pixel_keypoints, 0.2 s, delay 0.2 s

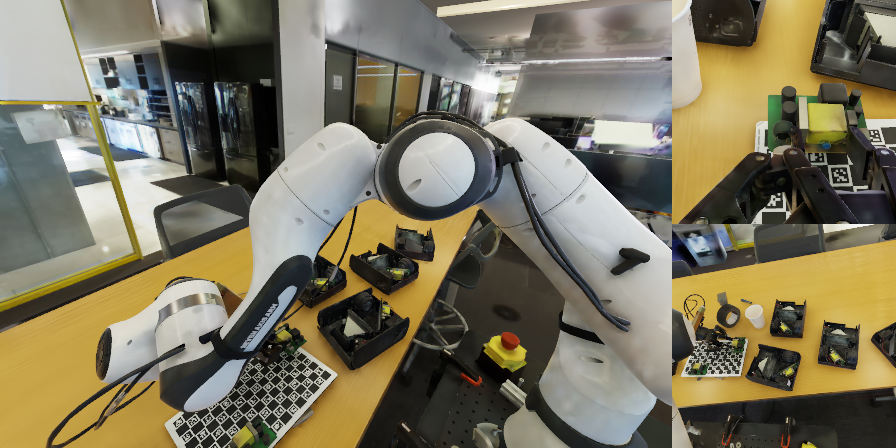R -143 281 651, 53 29 80, 76 25 -59, 35. Camera 603, 4 -91 -42

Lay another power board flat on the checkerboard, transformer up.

R397698513435686496440692528
